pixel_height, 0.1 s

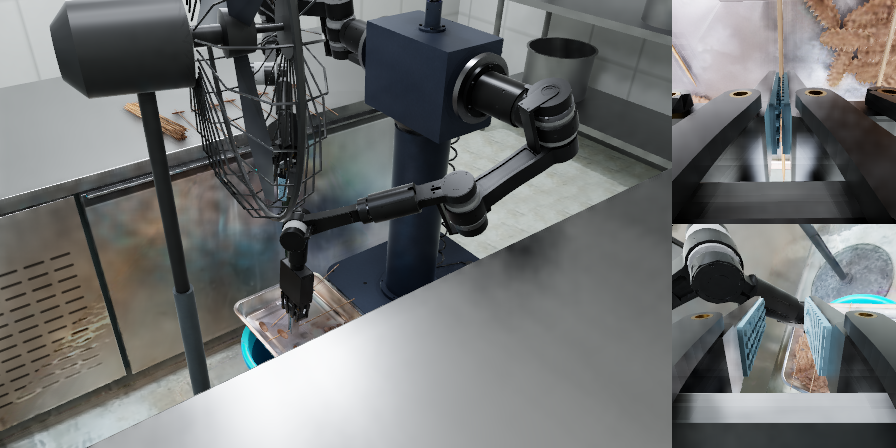R -125 780 1276, 5 61 -79, -66 61 43, 28. L -114 1127 1160, -8 100 0, 61 5 -79, 1. Camera 1522, 0 56 83, 100 0 0

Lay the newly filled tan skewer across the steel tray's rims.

R286193742500500500502 L294327393500500500499
